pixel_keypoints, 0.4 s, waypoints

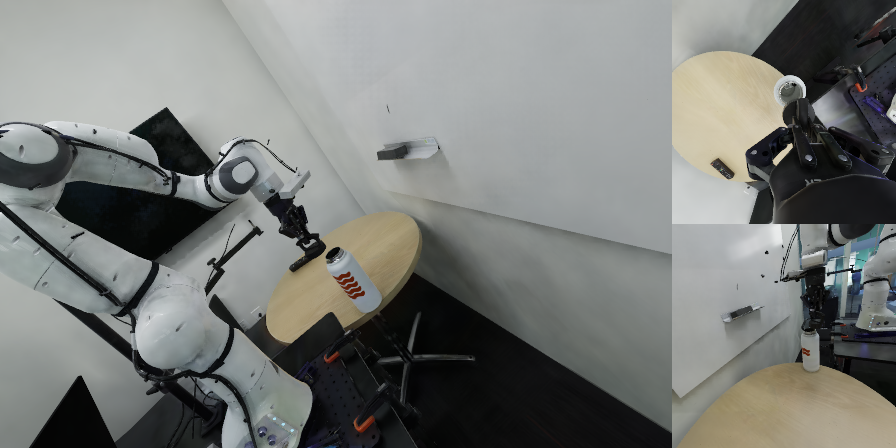R -88 44 985, 55 77 33, -30 55 -78, 17. Camera 654, -54 -76 -36

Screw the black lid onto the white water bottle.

R454471496479514493478520505
